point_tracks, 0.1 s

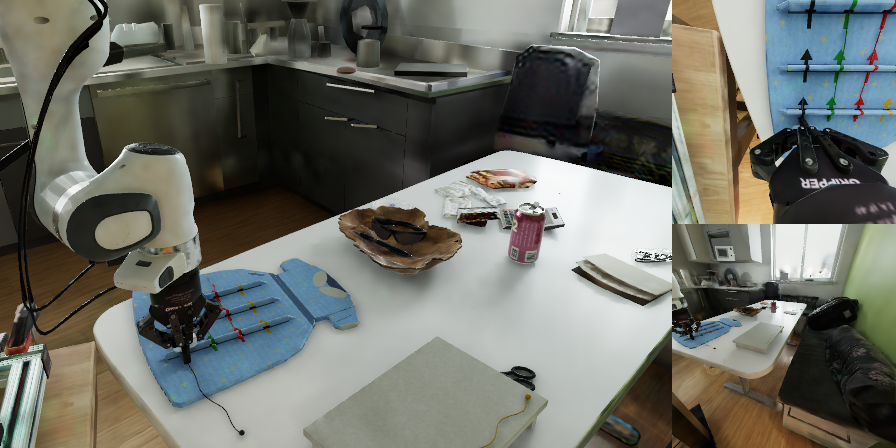R -242 210 829, -1 90 43, 88 -20 43, 1. Camera 572, 0 -90 -44
0: (176.2, 291.7, 0.777)
1: (179.1, 356.6, 0.825)
2: (192.4, 352.5, 0.834)

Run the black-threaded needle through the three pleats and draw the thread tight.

0: (174.7, 289.8, 0.784)
1: (178.5, 354.1, 0.832)
2: (191.1, 350.1, 0.840)
